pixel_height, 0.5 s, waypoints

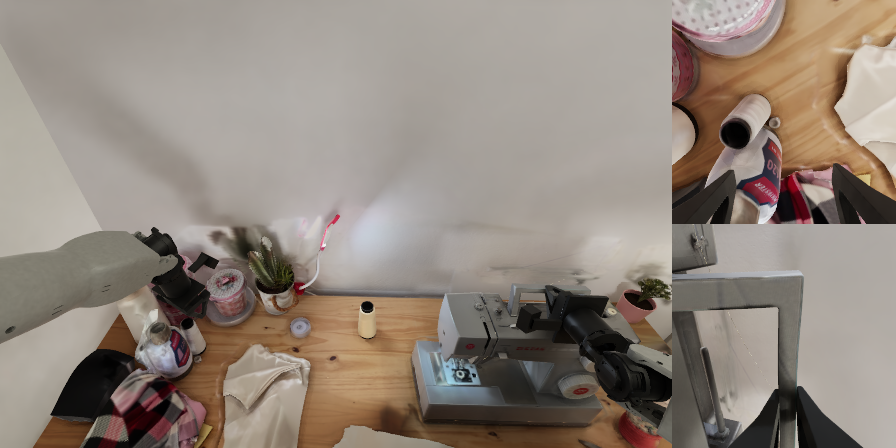R 438 514 443, 4 26 97, 1 -97 25, 10. L -341 656 507, 7 99 11, 86 0 -51, 60. Base. Camera 857, 0 61 79, 100 -1 0

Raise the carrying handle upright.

R555298342517500499490 L186304185495507504501 B500500501
